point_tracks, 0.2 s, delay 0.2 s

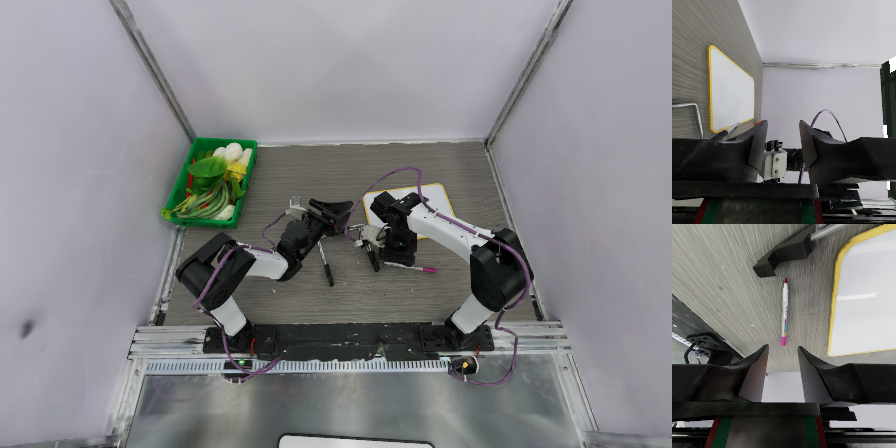R 212 95 945, 6 51 86, 17 -85 49, 46. L 31 -43 922, 57 -71 42, -1 -51 -86, 48. Camera 954, -2 -50 -86
0: (413.5, 237.0, 0.841)
1: (406.7, 266.4, 0.928)
2: (408.0, 246.2, 0.961)
10: (322.3, 239.3, 0.872)
11: (346.8, 202.4, 0.892)
12: (346.4, 215.5, 0.951)

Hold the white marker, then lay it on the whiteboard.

0: (413.6, 236.8, 0.843)
1: (405.5, 266.0, 0.930)
2: (407.1, 245.6, 0.963)
10: (322.3, 239.3, 0.871)
11: (346.8, 202.2, 0.891)
12: (346.4, 215.4, 0.951)
